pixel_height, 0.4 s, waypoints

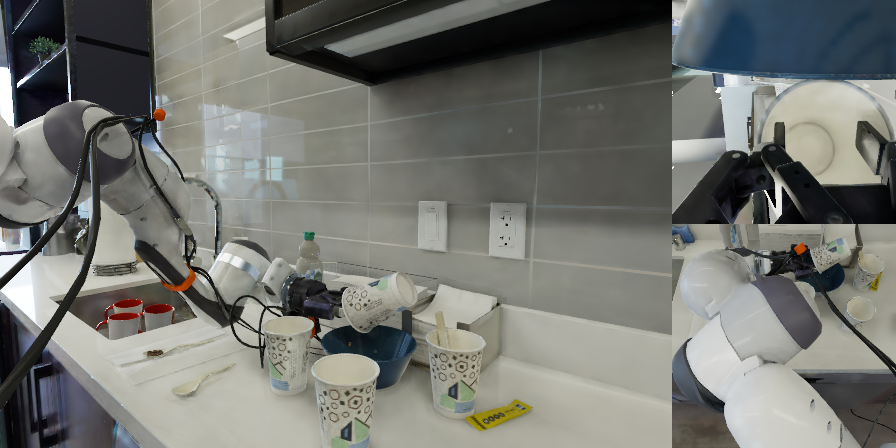R 53 227 706, 81 2 -58, 58 1 81, 51. Camera 350, 0 9 100, 100 1 0

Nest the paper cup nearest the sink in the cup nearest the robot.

R364305130498500498501
